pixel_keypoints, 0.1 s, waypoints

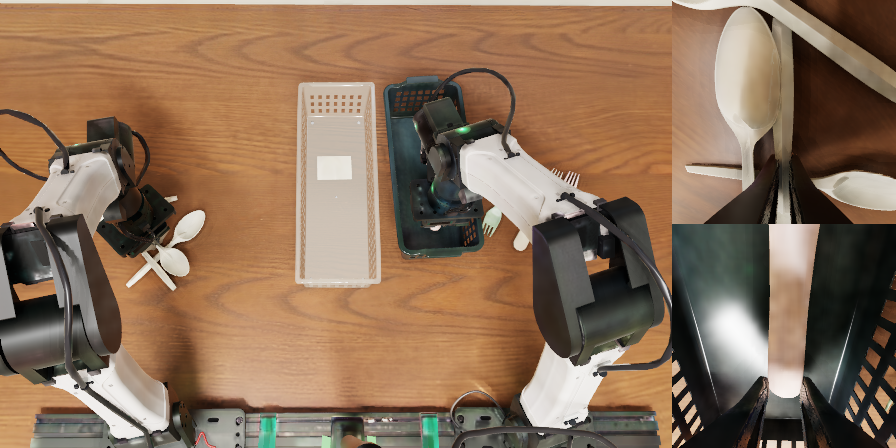R 162 -7 915, -2 35 94, 100 -5 4, 22. L -294 28 905, 0 39 92, 68 -67 29, 8. Camera 888, 1 -32 -95

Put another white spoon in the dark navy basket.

R611450499582495500611493500 L288444419320486431310499433
